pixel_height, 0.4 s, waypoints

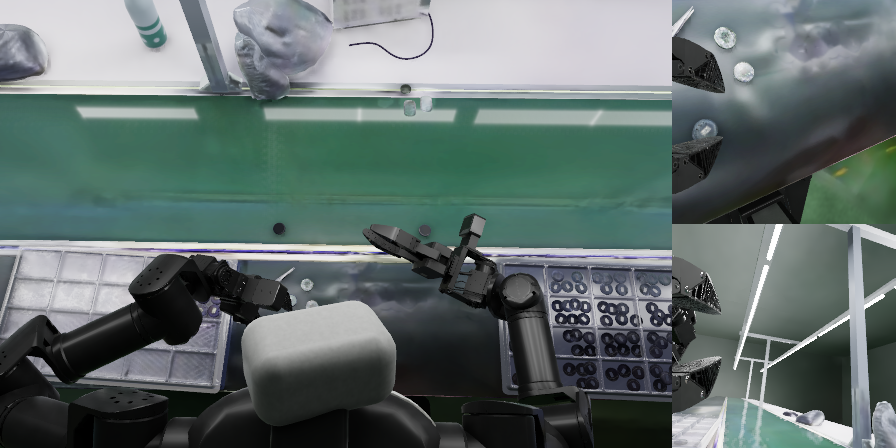R 55 1054 403, -88 -32 35, -27 95 18, 44. L -124 1184 252, 48 86 -16, -33 0 -95, 45. Camera 1245, -1 93 37, 100 1 0

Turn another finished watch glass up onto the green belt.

R371231191500500500501 L276329057499495501501
